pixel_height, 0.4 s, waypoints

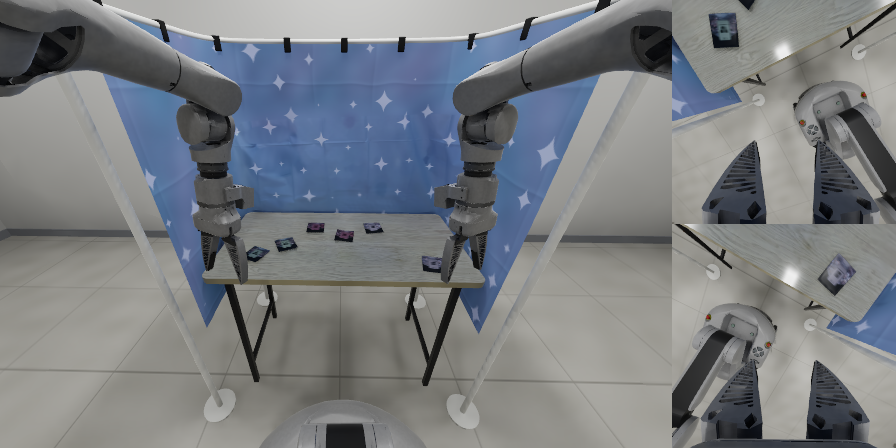R 310 405 466, 6 99 -14, 90 0 44, 101. L -270 405 463, -7 99 -14, 90 0 -43, 101. Base. Camera 596, 0 50 86, 100 0 0

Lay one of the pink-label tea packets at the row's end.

R462271192500500500499 L226272192500500500499 B519500499
